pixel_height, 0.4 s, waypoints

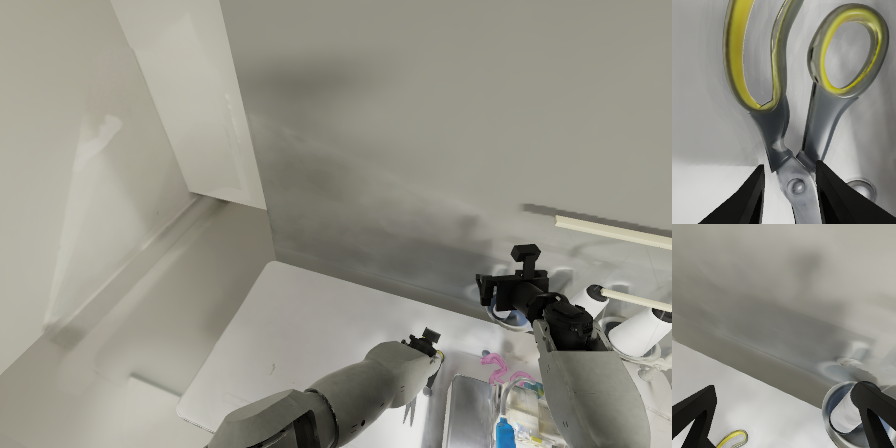R 354 622 447, -7 50 87, 100 0 8, 89. L 201 953 366, 14 97 21, 84 -1 -55, 33. Base. Camera 975, -2 71 71, 100 2 0

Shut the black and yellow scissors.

R499277352500500500499 L416371022500500500488 B500500500
